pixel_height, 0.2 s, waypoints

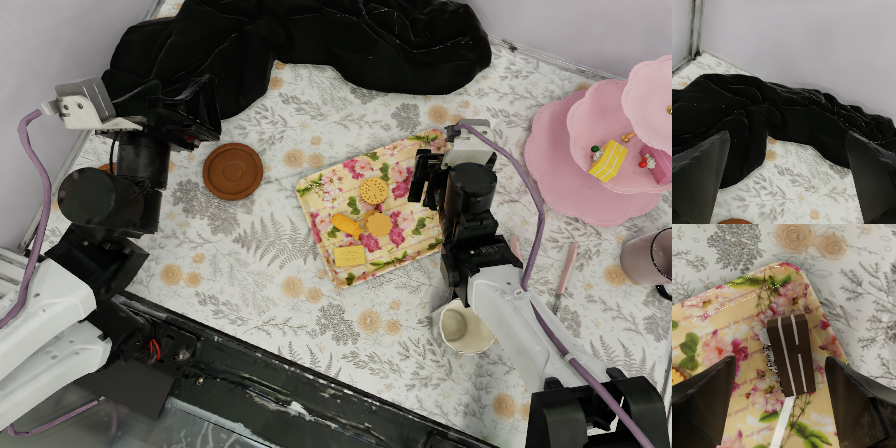R 177 706 244, 2 53 85, 100 1 -3, 67. L -205 507 293, 11 -10 99, 91 -39 -14, 86. Camera 765, 0 98 21, 100 0 0

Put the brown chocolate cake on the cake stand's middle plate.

R439173046497497499501 L178085258
